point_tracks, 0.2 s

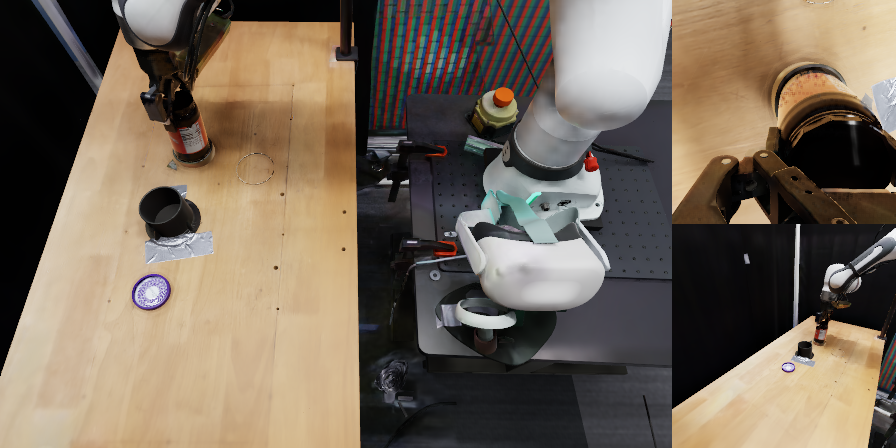R -301 -208 830, -4 58 81, -25 78 -57, 71. Camera 745, 0 -46 -89
0: (162.2, 60.8, 0.732)
1: (190.5, 101.4, 0.856)
2: (169.0, 131.6, 0.804)

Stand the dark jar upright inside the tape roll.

0: (155.2, 71.4, 0.722)
1: (182.6, 111.9, 0.839)
2: (171.1, 131.3, 0.814)
